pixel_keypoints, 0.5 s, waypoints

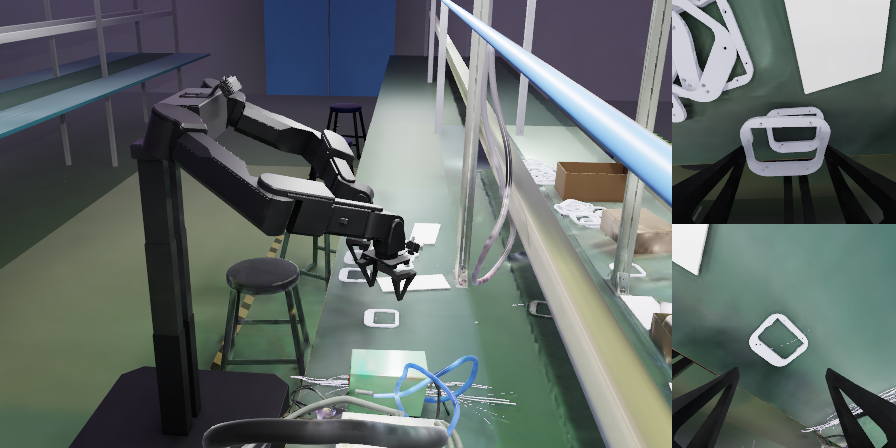R 122 160 1675, 0 94 34, 63 26 -73, 98. L 70 86 1945, -2 94 35, -18 34 -92, 87. Camera 809, 0 -94 -34

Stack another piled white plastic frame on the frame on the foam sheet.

R550530500532585502566611499 L521496500517566500520546497
